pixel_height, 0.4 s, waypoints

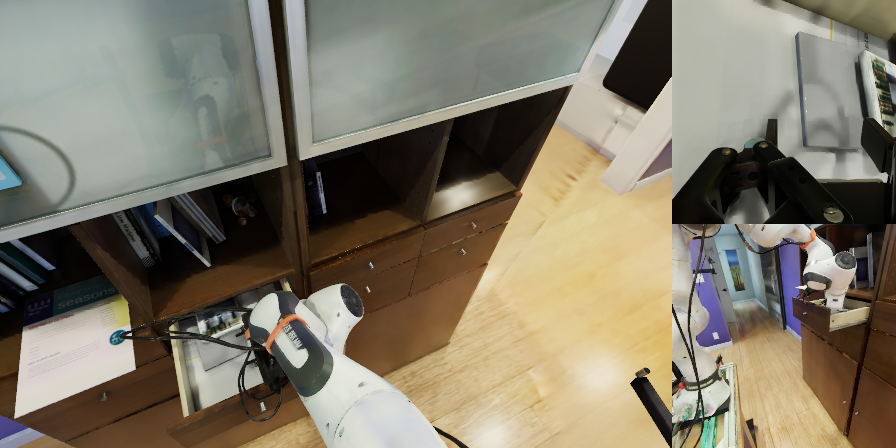R -214 851 371, -72 69 3, -38 -43 82, 63. Camera 1123, 0 74 67, 100 0 0

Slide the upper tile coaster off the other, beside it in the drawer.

R242342294501499500501
